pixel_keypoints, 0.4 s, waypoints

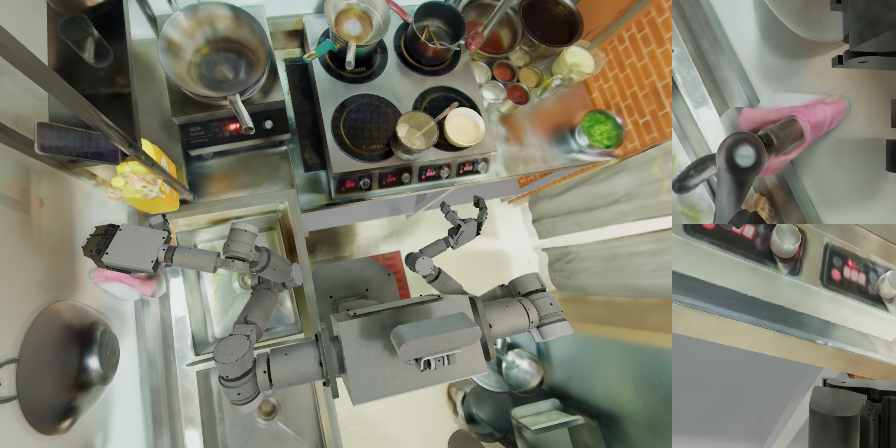R 473 -66 1201, -25 -82 52, -92 2 -40, 116, tips -60 -32 151, -99 -164 147, -74 -184 143, -6 -90 64. L -509 68 781, -26 25 93, -93 19 -31, 93, tips -59 62 142, -78 164 130, -57 191 129, -11 105 33. Camera 1399, 10 -21 -97

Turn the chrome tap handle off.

R634513500632475498608475502t500496499i504505500m503505501 L275521511267543508321527511t500500500i500500500m500500500r500500500
